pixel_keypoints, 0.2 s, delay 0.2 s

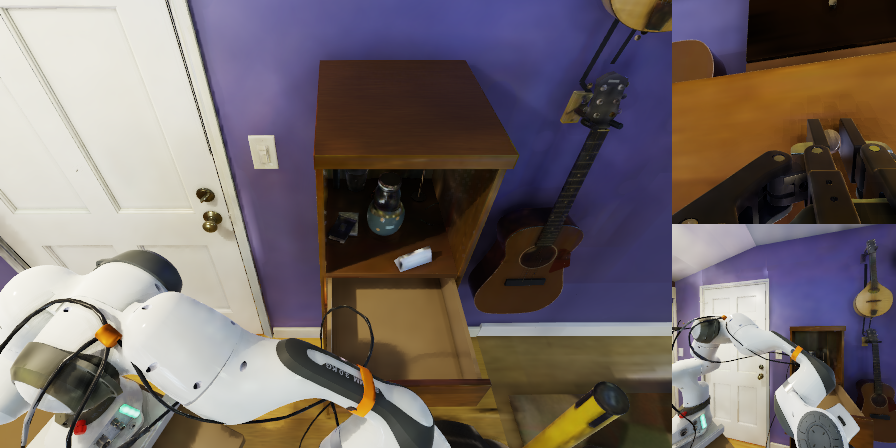R 144 390 801, 20 -5 98, -96 -19 18, 14. Camera 401, 0 -69 -72

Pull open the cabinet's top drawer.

R566825499572774501563770497
